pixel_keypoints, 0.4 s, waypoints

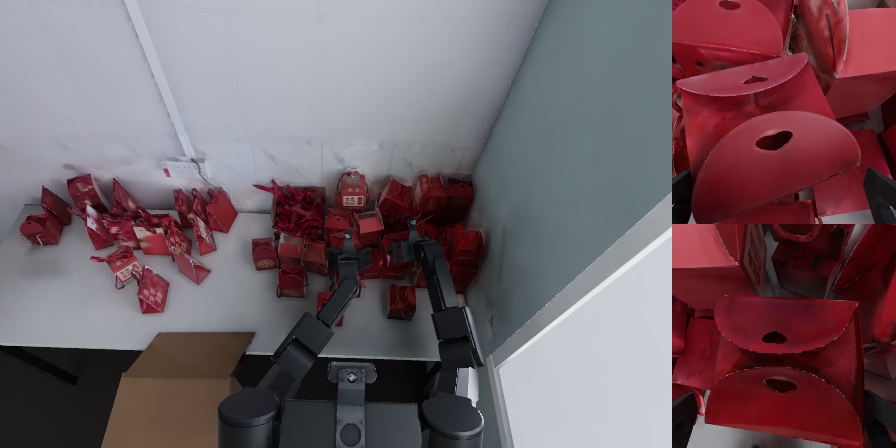R 236 85 1408, -31 0 95, 94 -16 31, 99. L 48 97 1405, 4 -27 96, 100 -3 -5, 99. Camera 1385, 2 -57 -82

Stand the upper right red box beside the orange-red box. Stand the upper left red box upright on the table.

R576540510545541515579531508 L514555515529535518494539511
